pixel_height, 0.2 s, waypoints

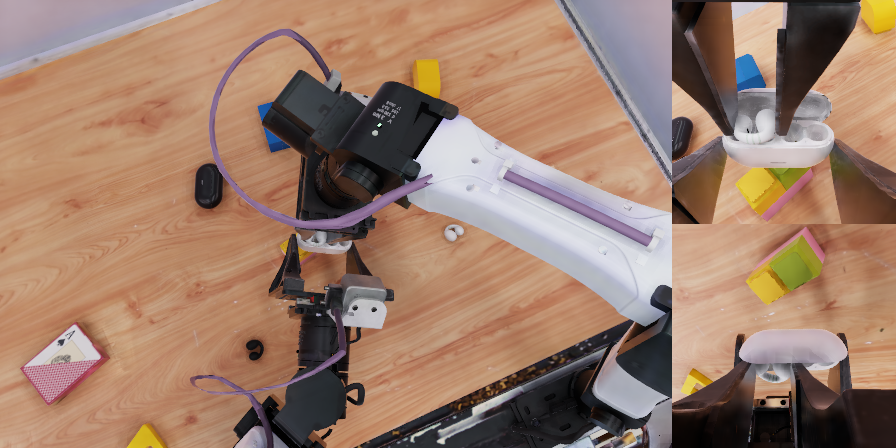R -20 622 164, -25 96 10, 97 26 -6, 26. L -14 648 147, 6 -1 100, 96 27 -6, 68. Camera 755, 0 96 26, 100 0 0

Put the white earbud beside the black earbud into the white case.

R316231131500500501496 L324247107500500500487
